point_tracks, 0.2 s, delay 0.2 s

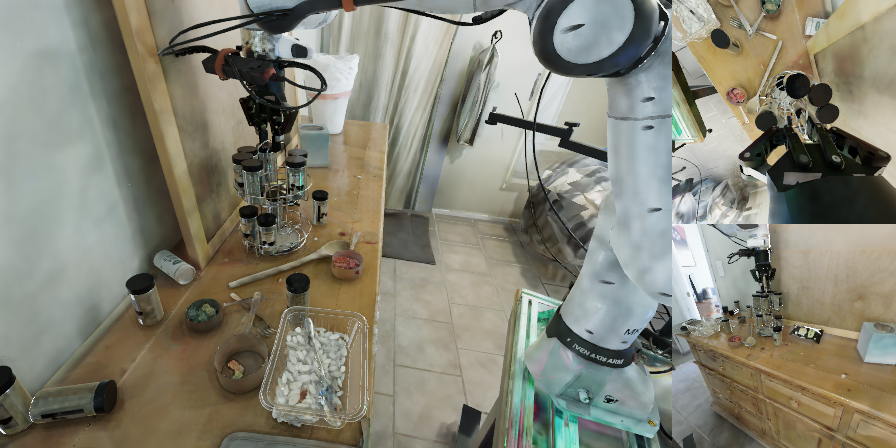R -141 -171 731, -6 84 54, -85 -33 41, 30. Camera 515, 6 -84 -54
0: (267.3, 84.7, 0.666)
1: (279.3, 146.8, 0.721)
2: (261.2, 141.4, 0.742)

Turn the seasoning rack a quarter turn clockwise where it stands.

0: (266.3, 85.8, 0.665)
1: (273.1, 146.5, 0.725)
2: (265.9, 144.5, 0.733)
